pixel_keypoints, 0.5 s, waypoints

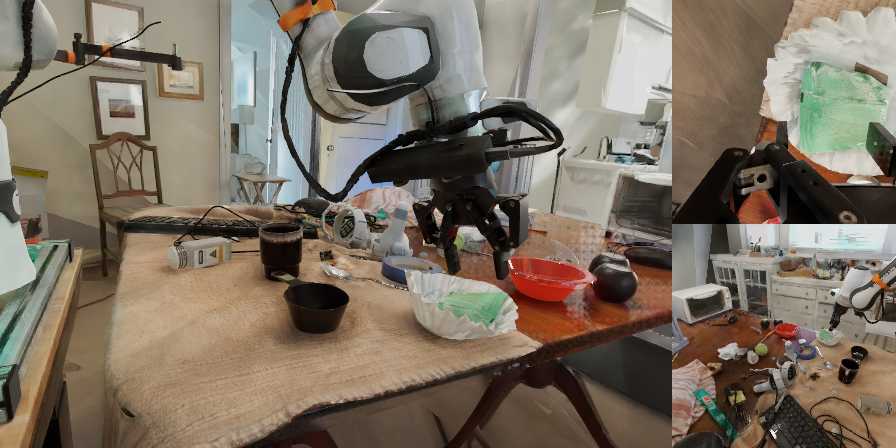R 180 59 499, 24 95 21, -68 0 73, 62. Camera 243, 6 -97 -22

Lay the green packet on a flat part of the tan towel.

R631446499677587510611575507
